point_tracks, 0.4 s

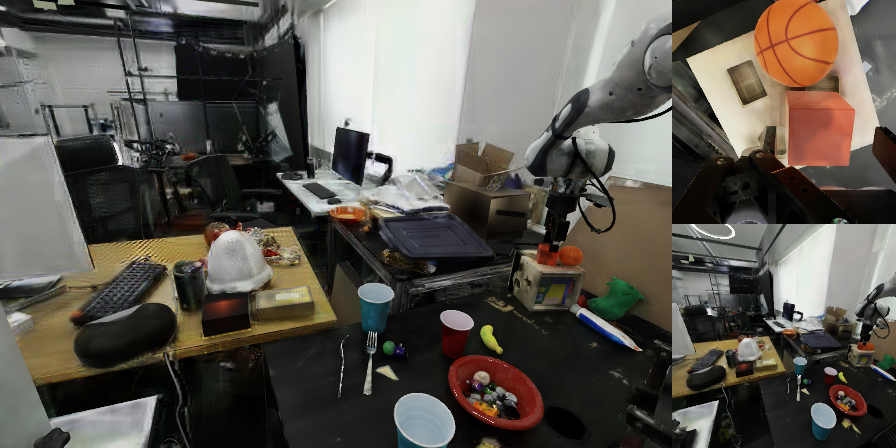R 642 66 974, -2 94 33, -36 30 -88, 73. Camera 592, 1 -94 -35
0: (560.2, 207.5, 0.934)
1: (547.1, 240.6, 1.015)
2: (554.0, 251.8, 0.933)

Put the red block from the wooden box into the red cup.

0: (559.7, 210.5, 0.938)
1: (547.0, 242.8, 1.019)
2: (552.9, 254.6, 0.940)
